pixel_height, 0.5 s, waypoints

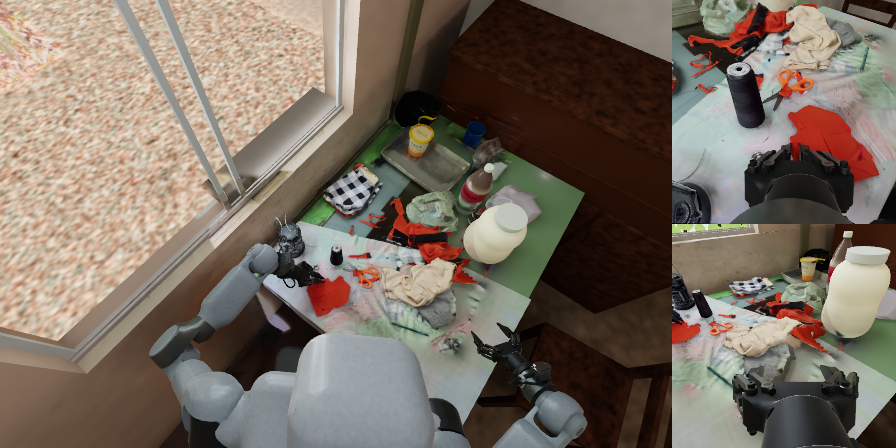R 473 1142 221, -24 59 77, 96 1 29, 89. L -41 1287 424, 68 74 3, 12 -7 -99, 15. Camera 1305, 1 89 46, 100 -1 0

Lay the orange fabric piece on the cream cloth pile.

L322281020499501501485
